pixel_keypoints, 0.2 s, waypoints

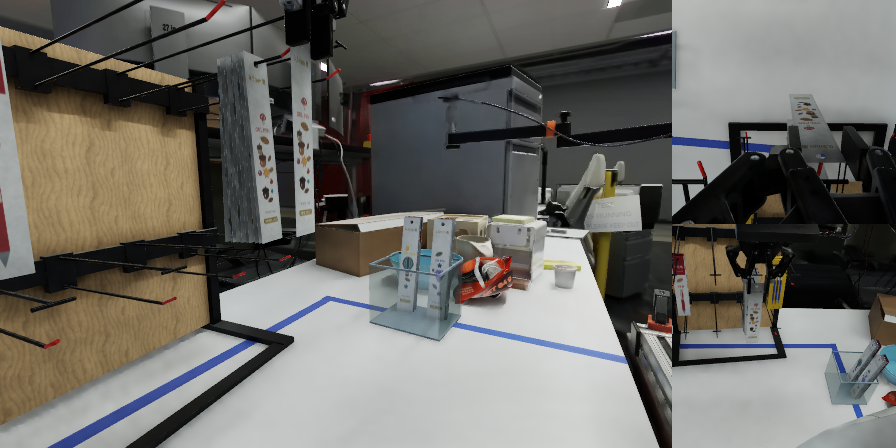R -23 -167 304, 1 99 13, -46 13 -88, 33. Camera 267, -2 -99 -13

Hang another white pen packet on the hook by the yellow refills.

R461083510472225463460214557
